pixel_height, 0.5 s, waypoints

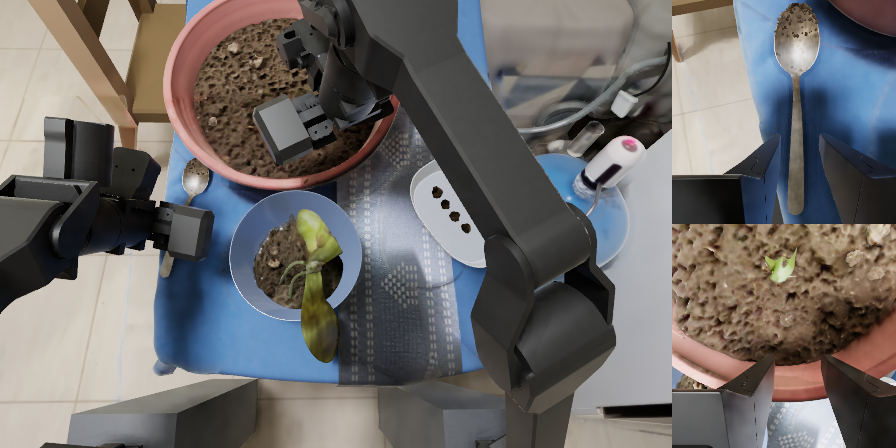R 13 467 261, -11 98 17, 88 1 48, 30. L -220 573 172, 12 93 33, 98 -5 -21, 26. Camera 632, 3 96 28, 100 -3 0

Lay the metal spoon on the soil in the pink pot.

R324128138500499500499 L164220059500500500499
